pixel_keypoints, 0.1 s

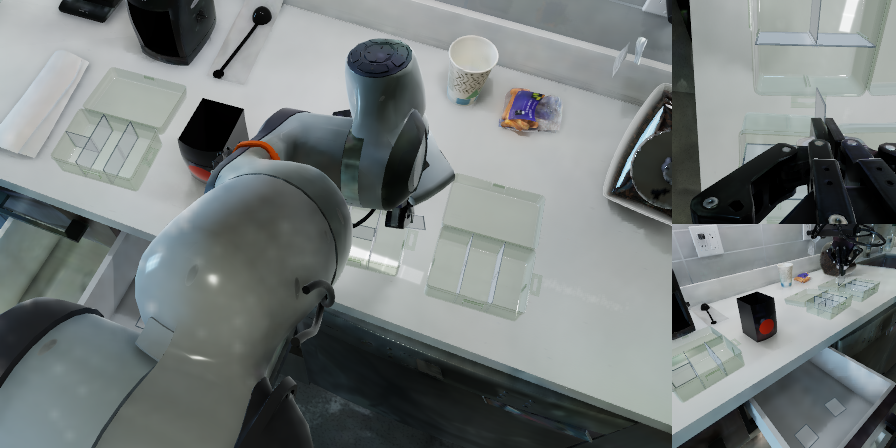R 109 -16 940, 18 47 86, 23 -87 43, 1. Camera 962, 0 -45 -89

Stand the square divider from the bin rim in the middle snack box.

R558424512562495512564481510
